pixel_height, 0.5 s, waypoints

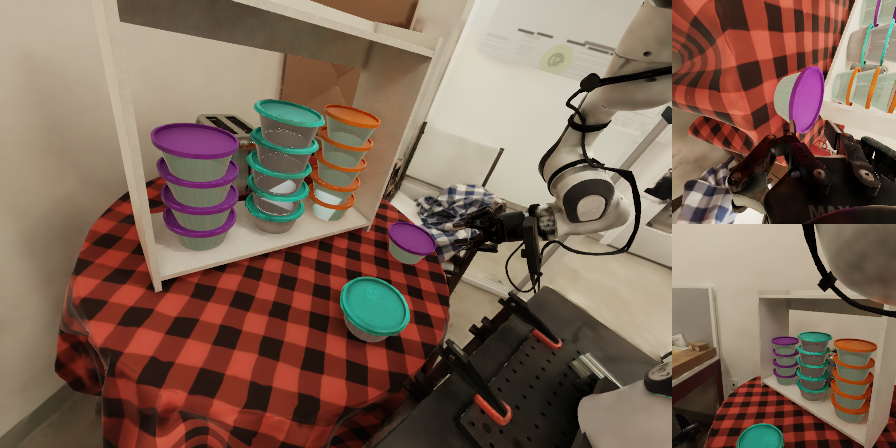R 431 379 620, -77 59 25, -57 -81 16, 44. Camera 494, 13 56 82, 97 -24 0

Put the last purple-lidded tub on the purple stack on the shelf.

R456238106497496500501
